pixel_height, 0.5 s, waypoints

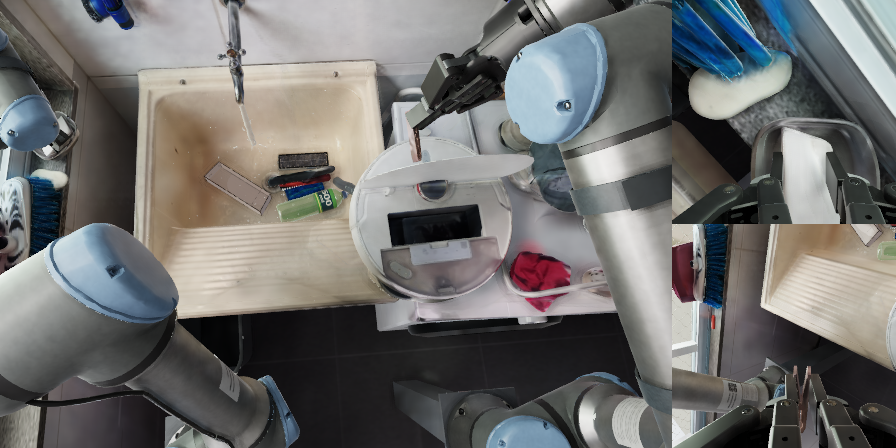R 122 477 274, -61 76 -23, 71 65 26, 11. L -551 841 409, -20 98 -5, -81 -14 57, 30. Camera 980, 4 96 27, 100 -4 0

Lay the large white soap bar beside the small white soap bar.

R420117503500500500489 L048124194505500501470
